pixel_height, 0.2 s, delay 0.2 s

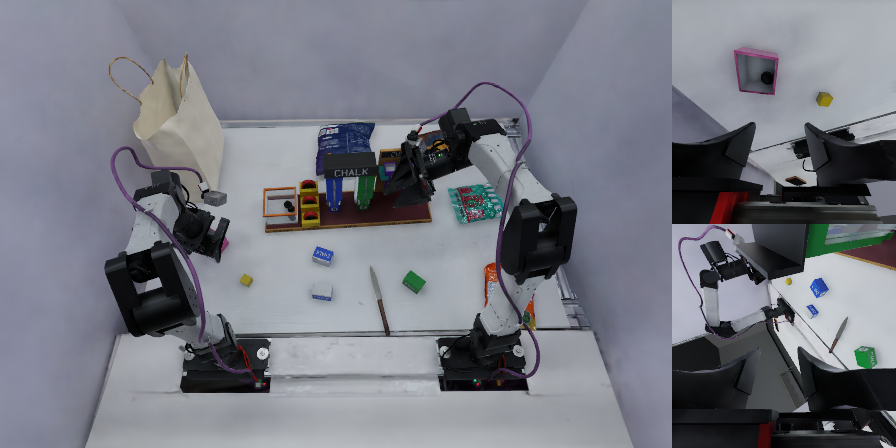R 126 705 475, -88 46 -10, 46 89 2, 59. L -340 857 403, 14 98 15, 94 -9 -32, 77. Camera 954, 0 87 49, 100 0 0

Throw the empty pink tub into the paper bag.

R393195249500500500499 L202243086548495480501
